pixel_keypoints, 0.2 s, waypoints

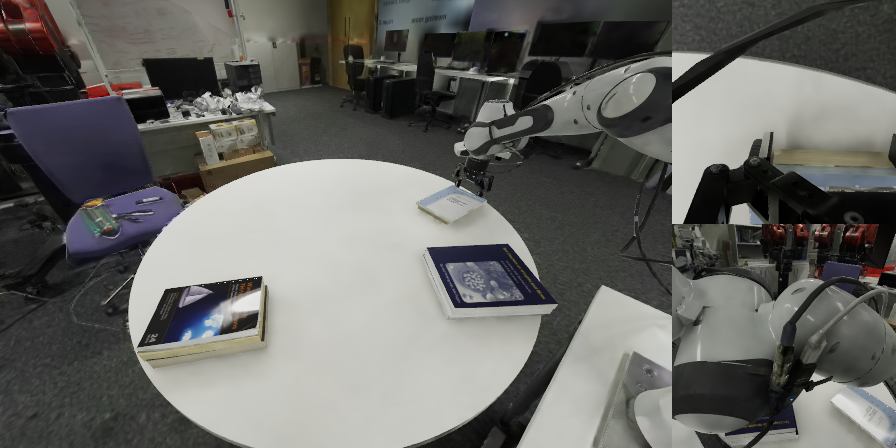R 510 -118 1049, 3 76 65, 56 52 -64, 87. Camera 562, -3 -80 -60

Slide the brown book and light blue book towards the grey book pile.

R641416502619447504645468497
